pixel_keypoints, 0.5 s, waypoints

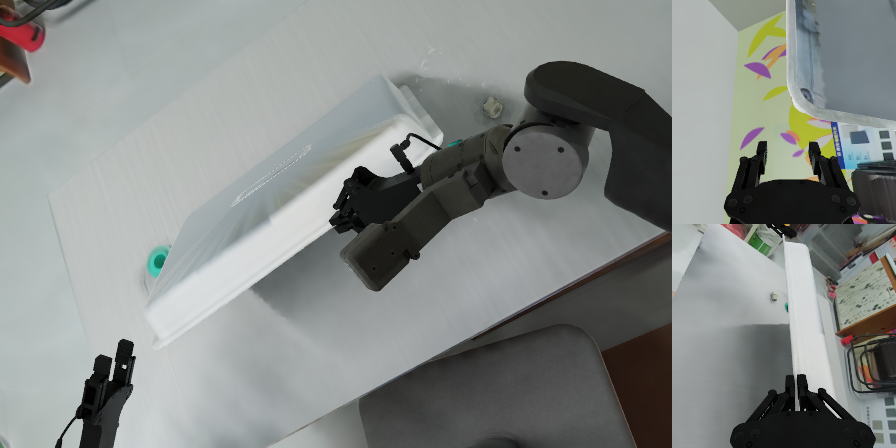R 4 -2 672, -65 24 72, -59 -76 -28, 4. L -269 163 748, 25 -95 -19, 16 -16 97, 46. Camera 844, -40 -23 -89

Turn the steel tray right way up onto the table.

R557388476484460479475439483 L297791471328645467302674465
